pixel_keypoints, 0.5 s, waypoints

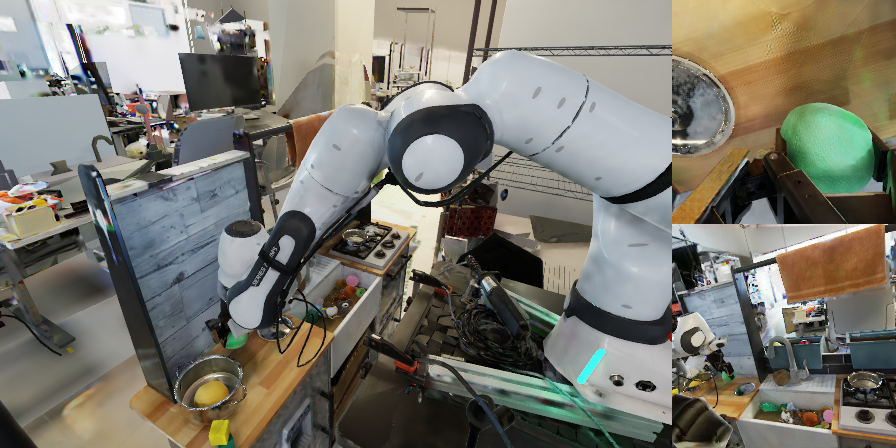R -252 282 841, -21 81 55, -72 26 -65, 52. Camera 669, 0 -90 -44

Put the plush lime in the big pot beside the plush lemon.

R366622345377671349366685373
